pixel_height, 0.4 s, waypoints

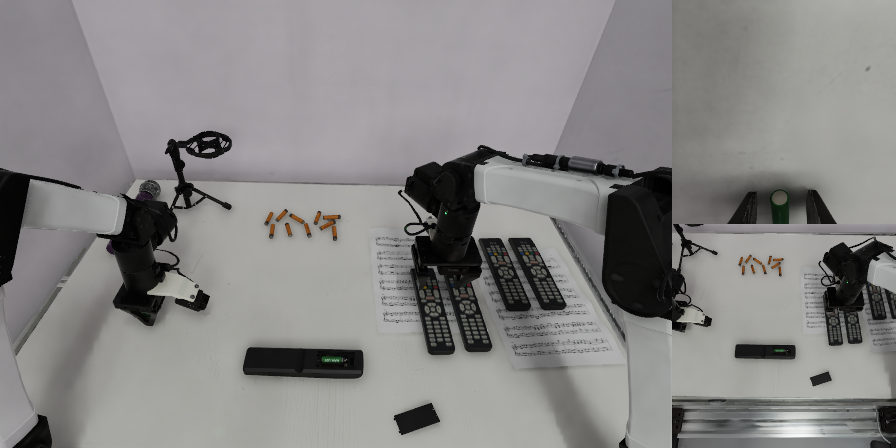R 198 577 510, 1 100 4, -100 1 -2, 62. L -342 657 495, -10 100 0, -5 -1 -100, 32. Camera 670, 1 65 76, 100 -2 0

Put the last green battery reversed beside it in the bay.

R439283093500500500501 L152312016502500500468
